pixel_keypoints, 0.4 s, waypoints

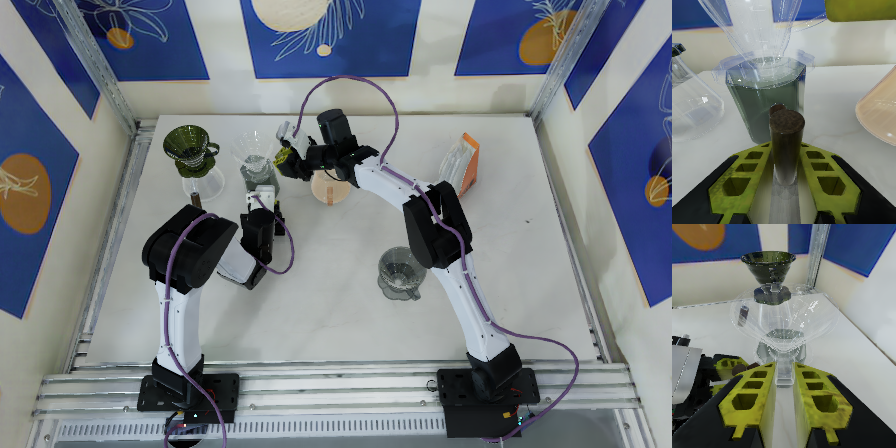R -139 -150 1055, -89 1 45, 24 -84 49, 13. L -175 -54 1105, -4 -66 75, 100 -1 4, 18. Camera 967, -1 -51 -86

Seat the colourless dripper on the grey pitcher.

R487402501439425493447393510 L427517500444469501417469500
